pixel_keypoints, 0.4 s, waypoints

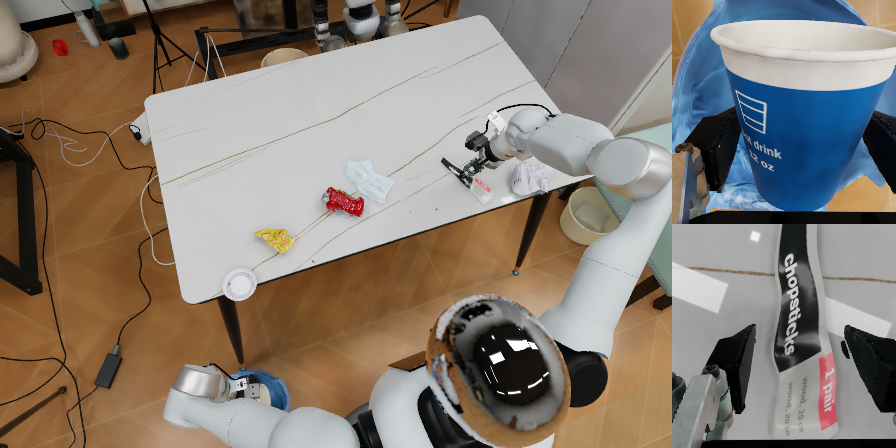R 386 -154 1375, -20 23 95, 78 -54 29, 59. L -276 582 1545, 26 46 85, 17 84 -51, 72. Camera 1936, 0 -48 -88

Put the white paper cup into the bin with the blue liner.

R652398500623430501639411499 L401755501418782503416743499
